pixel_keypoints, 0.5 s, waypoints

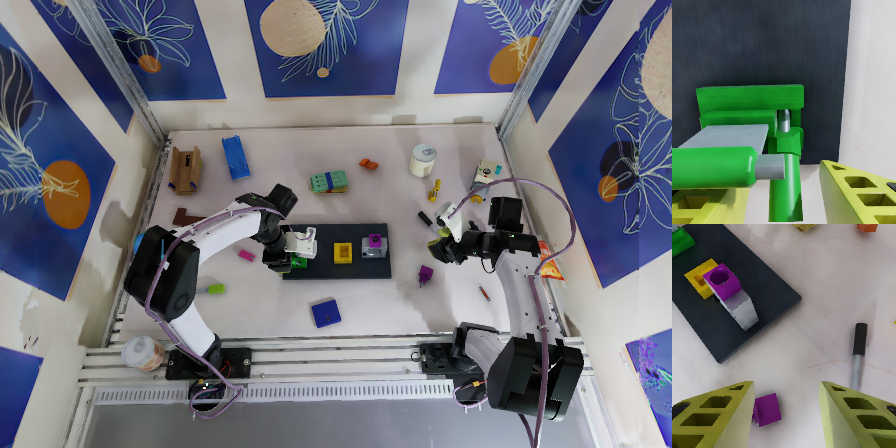R 247 38 905, -53 -6 85, 67 -64 37, 37. L -131 93 990, 19 51 84, -1 86 -52, 41. Camera 949, -2 -51 -86

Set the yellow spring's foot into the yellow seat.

R641530500592536499607511502 L429510465443563465445528471
